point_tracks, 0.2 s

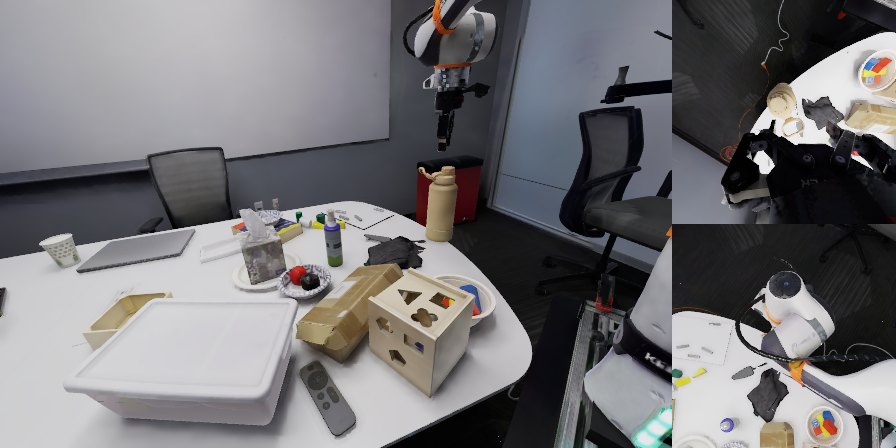R 334 -232 816, 8 90 43, -47 41 -78, 87. Camera 478, -8 -91 -41
0: (448.2, 106.7, 0.765)
1: (446.7, 146.0, 0.858)
2: (441.5, 152.5, 0.774)

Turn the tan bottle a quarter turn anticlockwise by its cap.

0: (448.2, 111.1, 0.791)
1: (446.0, 148.9, 0.884)
2: (442.6, 155.2, 0.798)
